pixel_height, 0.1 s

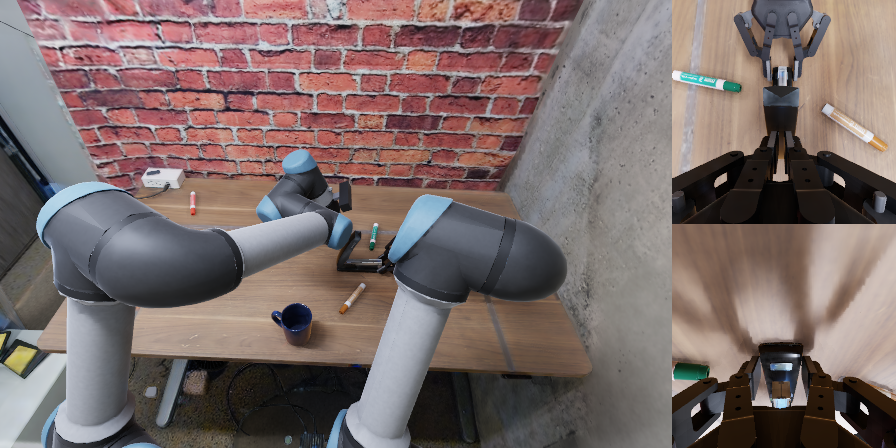R 178 880 683, -64 77 0, -2 -1 -100, 35. L 47 754 685, 43 90 -1, -1 0 -100, 7. Camera 904, 2 72 70, 100 -3 0

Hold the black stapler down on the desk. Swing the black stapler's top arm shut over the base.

R382264024500500500465 L351240137500500500501
